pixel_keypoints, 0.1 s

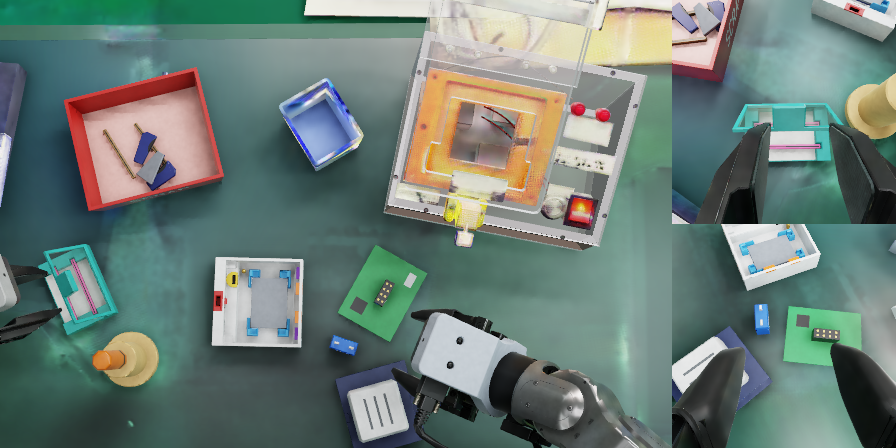R 67 109 761, -70 -18 69, 39 -91 15, 49. L -268 64 771, 63 -15 76, 40 90 -16, 33. Camera 859, 1 -15 -99

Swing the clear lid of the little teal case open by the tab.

R687743500561731500587631500 L107655499218641498194557497
